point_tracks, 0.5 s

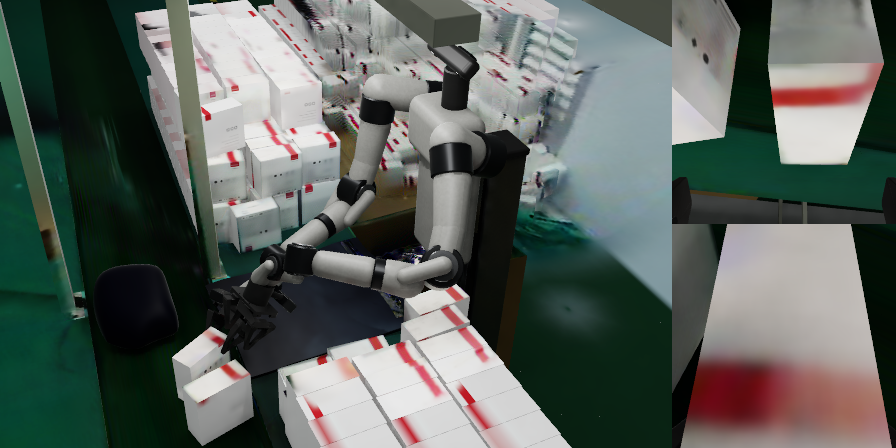R -281 281 1822, -50 80 -32, -82 -32 48, 54. L -211 240 1690, -42 87 25, 59 47 -65, 76. Camera 1354, 0 -83 -56
0: (243.4, 301.5, 1.861)
1: (227.4, 350.6, 1.804)
2: (203.8, 338.1, 1.840)
10: (260.4, 287.4, 1.660)
11: (250.2, 347.4, 1.659)
12: (227.4, 322.2, 1.722)

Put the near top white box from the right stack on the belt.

0: (244.0, 302.3, 1.859)
1: (226.4, 350.7, 1.807)
2: (206.8, 340.3, 1.837)
10: (260.4, 288.0, 1.660)
11: (252.1, 348.4, 1.658)
12: (228.8, 324.1, 1.722)
